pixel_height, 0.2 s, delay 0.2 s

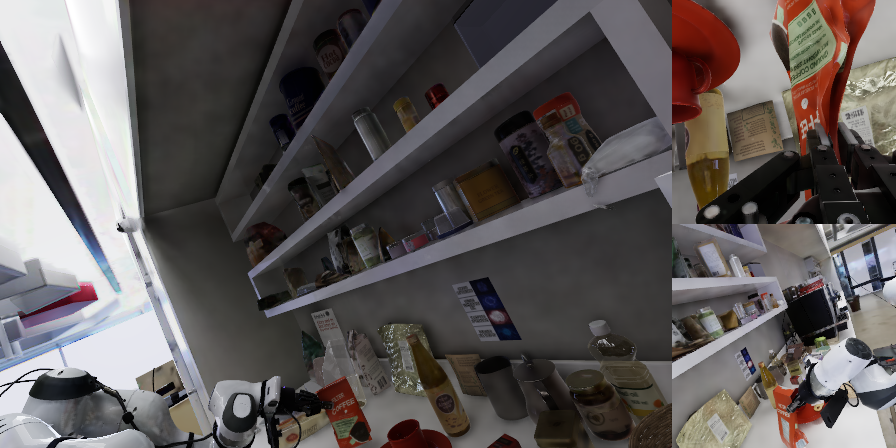R -199 364 1068, 77 57 28, -22 -18 96, 11. Camera 542, 6 -12 99, 90 43 0

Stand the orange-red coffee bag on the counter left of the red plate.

R330407159508500500489
